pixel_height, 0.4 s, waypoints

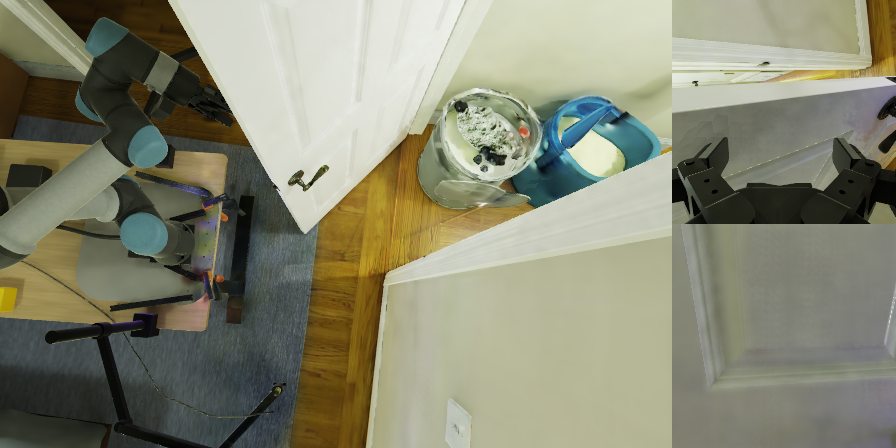R -227 829 394, 73 62 -28, -58 79 22, 85. Camera 1323, 0 98 18, 100 0 0

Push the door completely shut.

R283153491495495486501
